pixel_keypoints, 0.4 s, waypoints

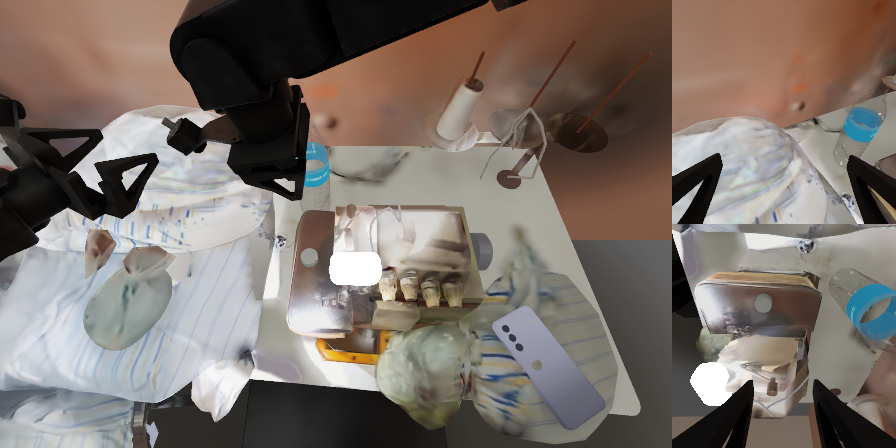R -51 -57 371, 21 48 85, 1 -87 49, 45. L -286 -100 397, 42 -63 65, 90 38 -22, 98. Base. Camera 577, 0 -49 -87

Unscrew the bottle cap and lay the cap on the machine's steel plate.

done
